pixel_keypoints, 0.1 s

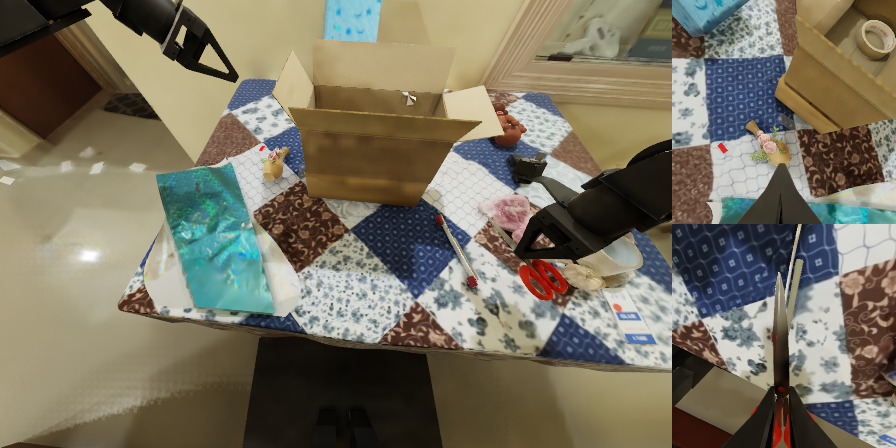R 298 42 334, -15 56 82, 91 -25 33, 10. L -184 -261 373, 58 22 79, 52 64 -56, 0. Base. Camera 435, 1 -50 -87

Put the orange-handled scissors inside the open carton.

R794420373683519413690512408 L307172501 B500500500
